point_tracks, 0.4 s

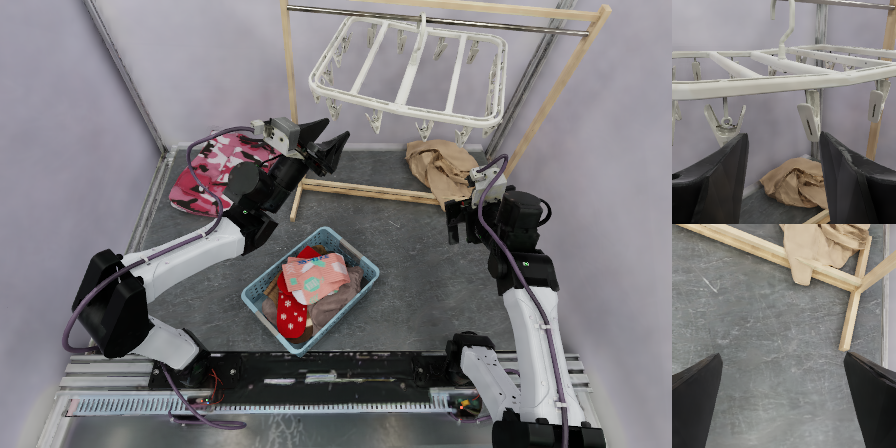R 297 -17 792, -7 -49 87, 97 -25 -6, 86. L -5 -182 679, 60 -80 -3, 73 56 -38, 49. Camera 891, 2 -57 -82
0: (493.7, 245.7, 0.688)
1: (445.8, 222.2, 0.796)
2: (492.9, 210.5, 0.789)
10: (295.7, 178.9, 0.682)
11: (346.7, 137.1, 0.666)
12: (320.5, 120.5, 0.692)

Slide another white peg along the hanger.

0: (493.7, 245.7, 0.688)
1: (445.8, 222.1, 0.795)
2: (492.9, 210.4, 0.789)
10: (291.6, 187.6, 0.681)
11: (338.2, 141.4, 0.679)
12: (306.1, 127.0, 0.700)
